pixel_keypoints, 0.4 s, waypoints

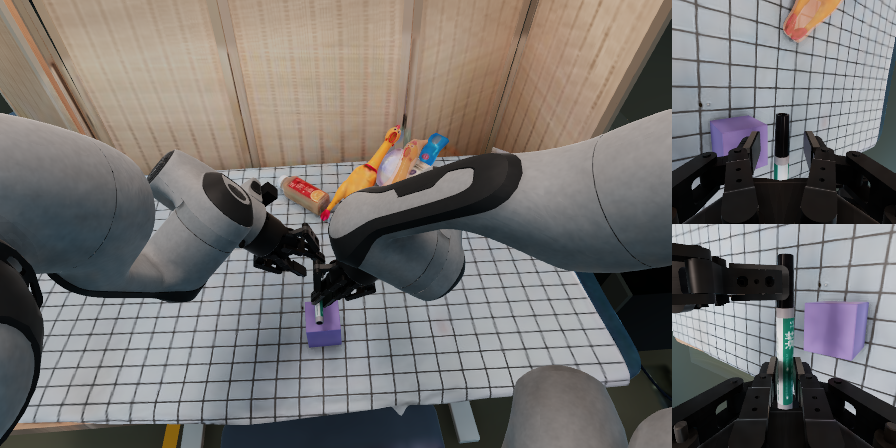R -23 134 753, -55 58 59, 83 32 46, 14. L -53 77 796, 61 48 63, 78 -48 -40, 40. Camera 826, -3 -66 -75

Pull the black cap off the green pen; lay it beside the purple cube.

R526558500483606504492611496 L434522515491552512465573515
